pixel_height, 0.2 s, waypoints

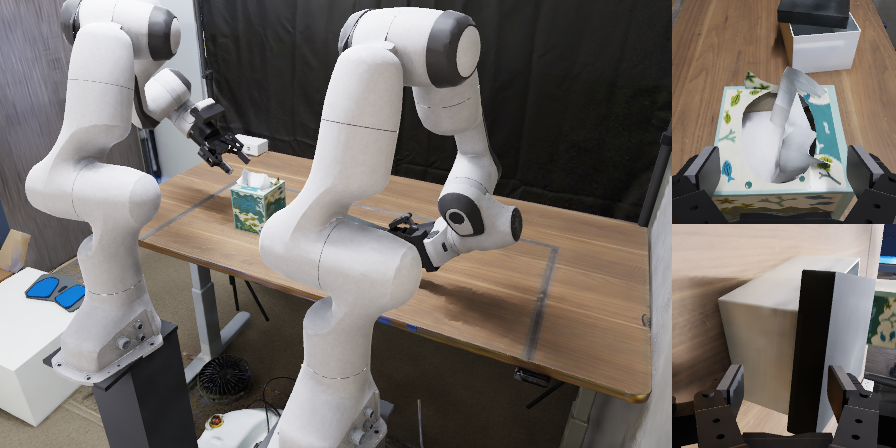R 132 675 1113, -70 47 53, -42 -88 22, 50. L -276 586 1400, 73 59 -36, -45 0 -90, 74. Camera 764, 0 48 87, 100 0 0

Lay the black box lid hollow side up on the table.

R390241097498506511501 L238166172499500499499
